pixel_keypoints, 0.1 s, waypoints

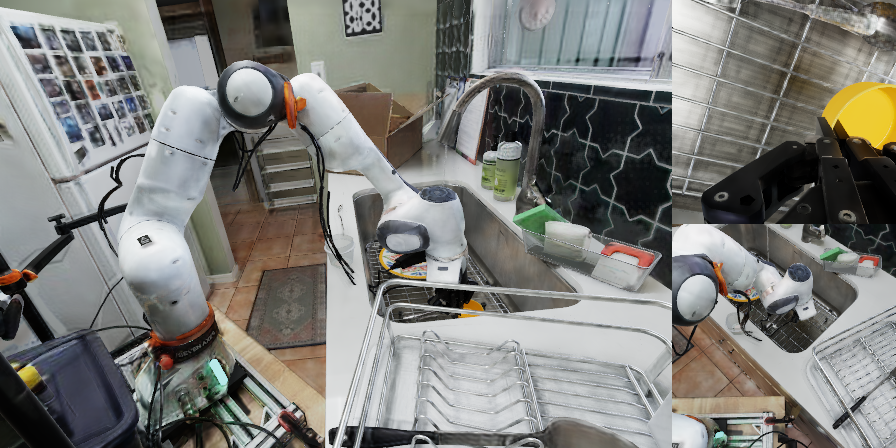R 296 224 816, 28 83 49, 89 -41 19, 4. Camera 697, -12 -89 -44

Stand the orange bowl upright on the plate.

R615581501618637502624633500
